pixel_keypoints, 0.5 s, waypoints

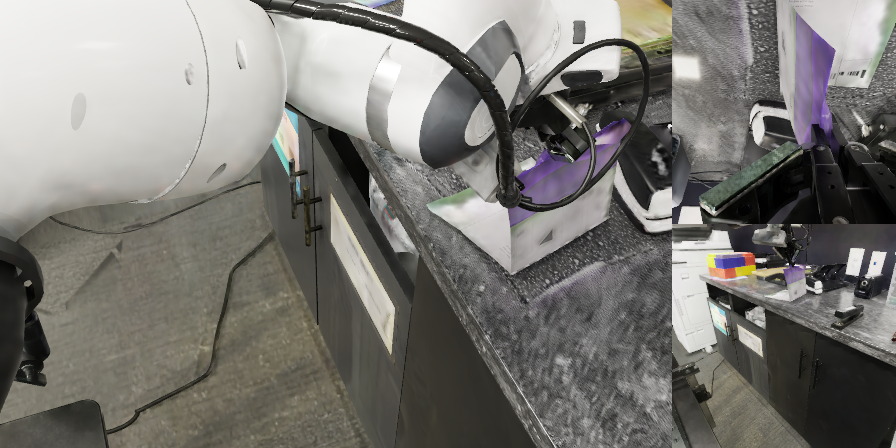R 226 -82 794, 43 33 84, -54 -65 53, 9. Camera 682, 0 -68 -73

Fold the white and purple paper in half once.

R651314584685392580674375572
